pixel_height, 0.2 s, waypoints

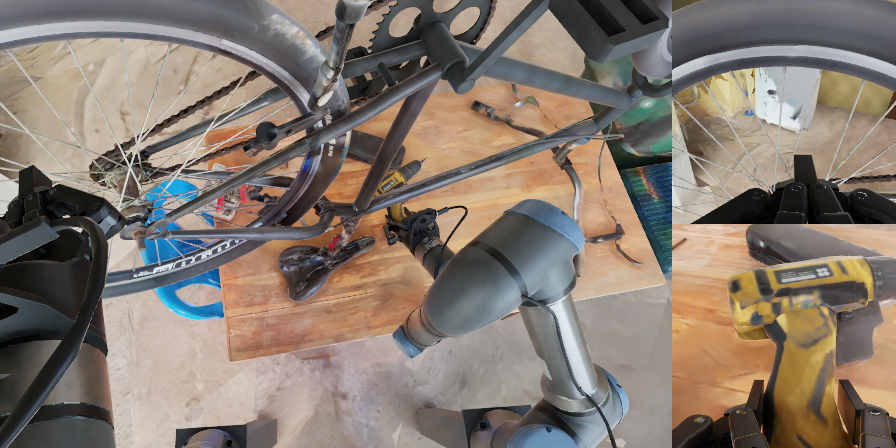R 167 1115 446, -33 59 74, 92 0 40, 51. L -246 324 157, -41 31 86, 89 -8 45, 0. Camera 1168, 0 94 35, 100 0 0

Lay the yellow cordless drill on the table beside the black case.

R396217038499500499459 L036185844500500500501
